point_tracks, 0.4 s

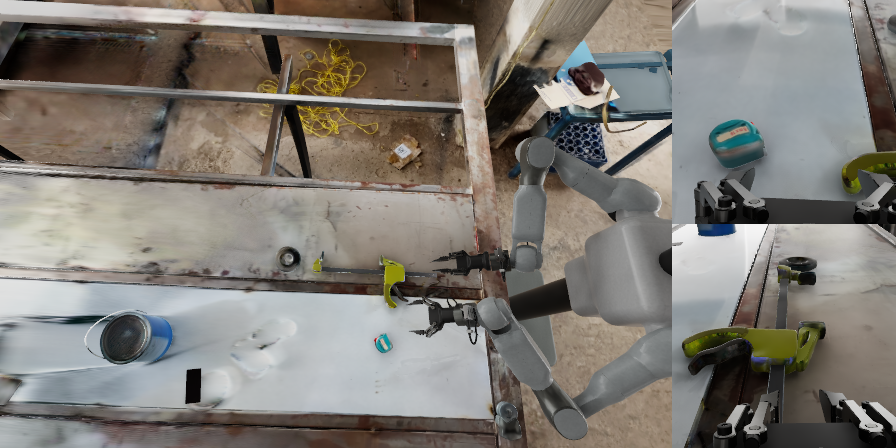R 374 157 1312, -89 14 42, 2 -93 36, 35. L 257 330 1225, -79 22 57, -1 -94 35, 89. Camera 1343, 0 -36 -93
0: (469.0, 262.7, 1.261)
1: (436.0, 273.0, 1.302)
2: (434.7, 258.7, 1.322)
10: (442.0, 315.6, 1.156)
11: (407.8, 302.2, 1.244)
12: (410.4, 334.1, 1.206)

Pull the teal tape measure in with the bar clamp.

0: (466.1, 273.1, 1.269)
1: (433.1, 282.3, 1.309)
2: (432.3, 267.8, 1.330)
10: (429.4, 337.4, 1.127)
11: (397.2, 323.3, 1.225)
12: (400.4, 356.5, 1.186)
